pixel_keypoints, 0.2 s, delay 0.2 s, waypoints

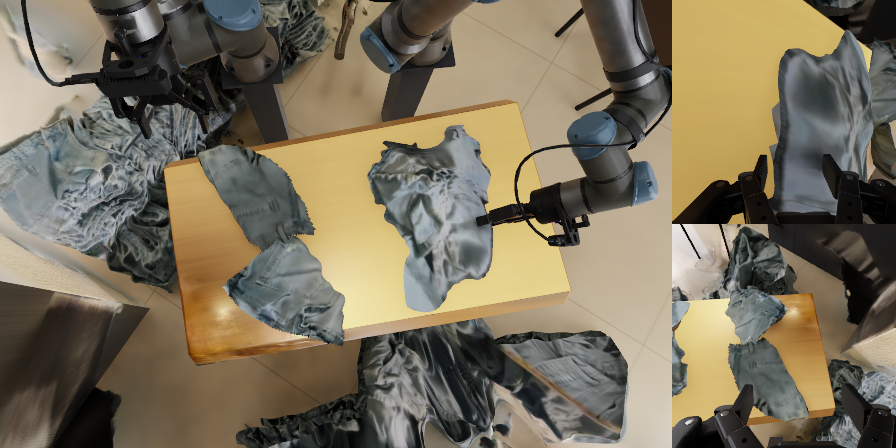R -255 -146 723, 3 62 78, -99 9 -4, 88. L 343 -6 1021, -70 24 67, -69 0 -72, 61. Camera 1666, 0 -17 -98

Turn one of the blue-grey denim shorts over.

L699476498640497502654497495
